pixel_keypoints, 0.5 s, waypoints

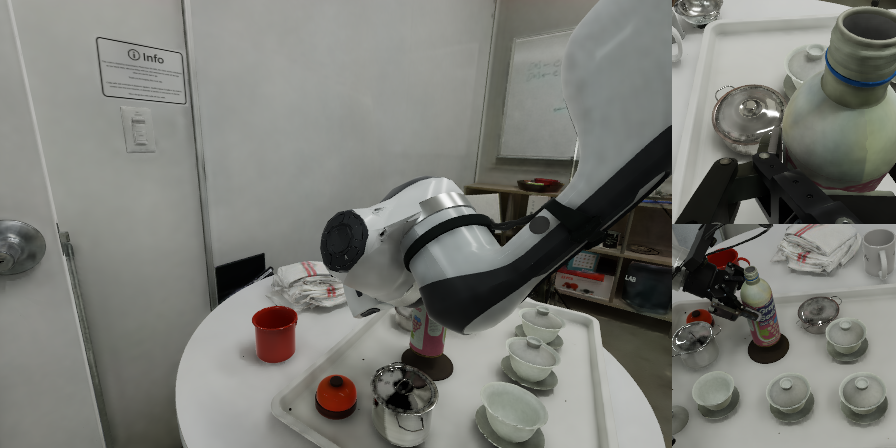R 185 143 620, 52 36 77, 77 19 -61, 67. Camera 435, 2 -97 -26

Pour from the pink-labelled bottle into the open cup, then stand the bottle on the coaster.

R576586489586601471610612510
